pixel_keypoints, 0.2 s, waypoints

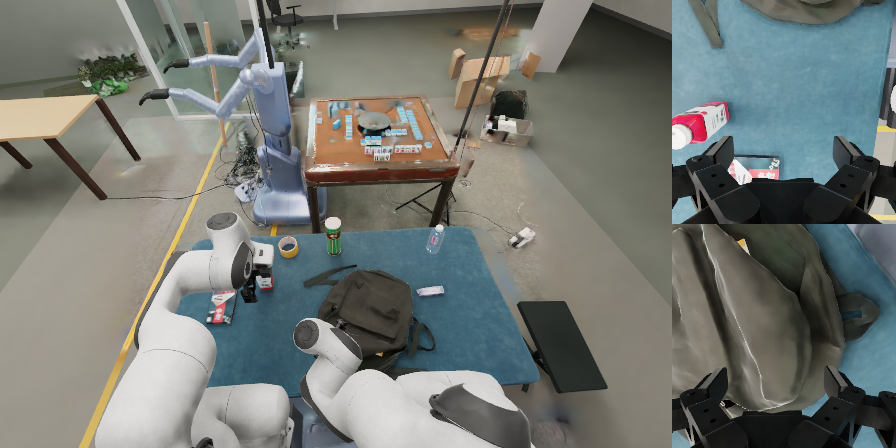R -1 406 983, 22 42 88, -55 80 -24, 85. L -255 200 906, 2 64 77, 6 77 -64, 85. Camera 1134, -3 -64 -76

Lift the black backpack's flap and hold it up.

R491673502508656502491696502
